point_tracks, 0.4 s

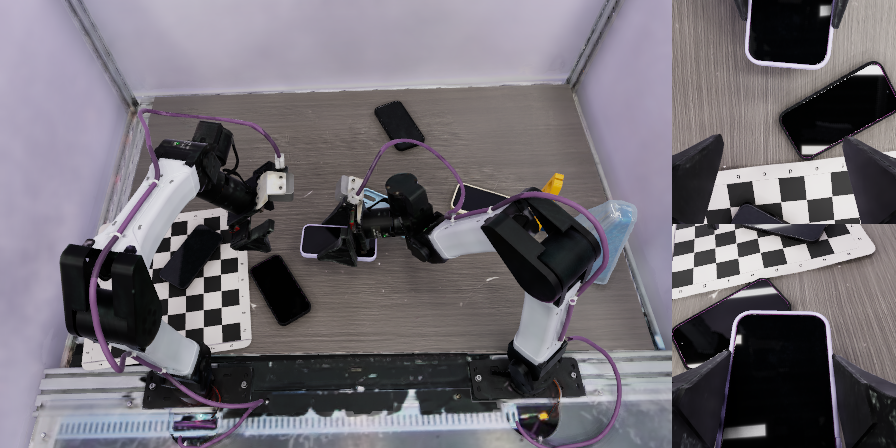R -22 29 972, -97 9 24, 7 -81 58, 75. L -127 3 934, 69 36 63, 2 86 -51, 89. Camera 948, -4 -50 -86
0: (384.9, 233.6, 0.943)
1: (323.0, 259.1, 0.944)
2: (326.9, 219.5, 0.999)
10: (216.0, 201.2, 0.858)
11: (267.9, 250.7, 0.906)
12: (270.5, 201.6, 0.962)

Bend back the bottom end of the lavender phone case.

0: (374.9, 225.1, 0.934)
1: (312.7, 248.6, 0.930)
2: (313.6, 212.9, 0.971)
10: (216.0, 201.2, 0.859)
11: (267.8, 250.8, 0.906)
12: (270.4, 201.6, 0.962)
